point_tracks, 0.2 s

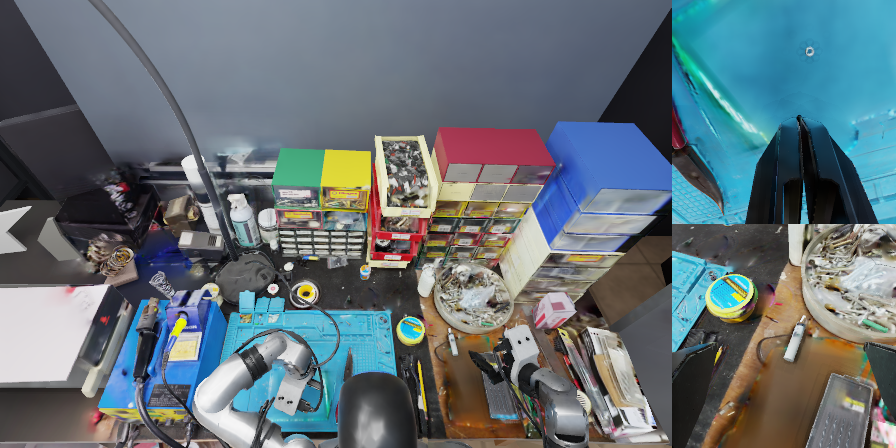R 340 277 781, -34 -18 92, 93 -23 30, 82. L -79 379 843, -1 63 78, -93 -30 23, 1. Camera 935, 0 -65 -76
0: (534.6, 379.2, 0.671)
1: (469.7, 355.5, 0.766)
2: (505.9, 340.1, 0.796)
10: (299.6, 365.6, 0.749)
11: (299.3, 379.3, 0.845)
12: (307.3, 382.9, 0.840)

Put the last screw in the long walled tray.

0: (534.6, 379.2, 0.671)
1: (469.6, 355.5, 0.766)
2: (505.8, 340.1, 0.796)
10: (317.8, 344.6, 0.775)
11: (316.8, 358.5, 0.873)
12: (324.7, 359.5, 0.871)
